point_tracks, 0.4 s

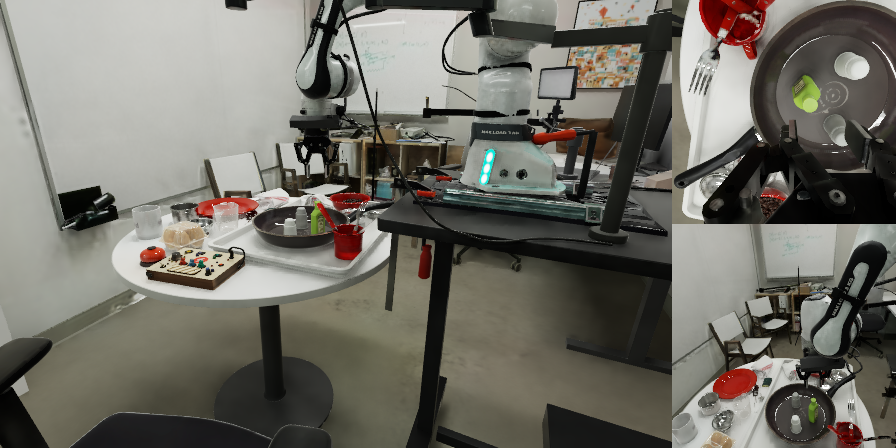R -57 -152 1099, 0 94 33, -99 -4 11, 51. Camera 430, 0 -95 -33
0: (316.7, 133.4, 1.059)
1: (328.9, 174.3, 1.095)
2: (305.9, 173.7, 1.102)

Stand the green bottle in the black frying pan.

done
